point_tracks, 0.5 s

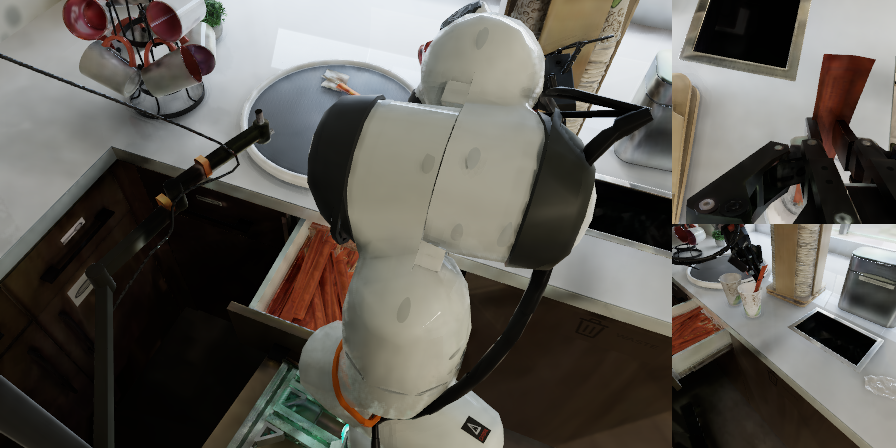R 380 -100 953, 58 60 56, -21 77 -60, 17. Camera 855, -1 -63 -78
0: (519.8, 122.6, 0.886)
1: (544.7, 161.9, 0.964)
2: (545.2, 176.3, 0.942)

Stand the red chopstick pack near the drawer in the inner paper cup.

0: (521.8, 125.0, 0.893)
1: (543.1, 168.5, 0.969)
2: (543.4, 176.1, 0.957)
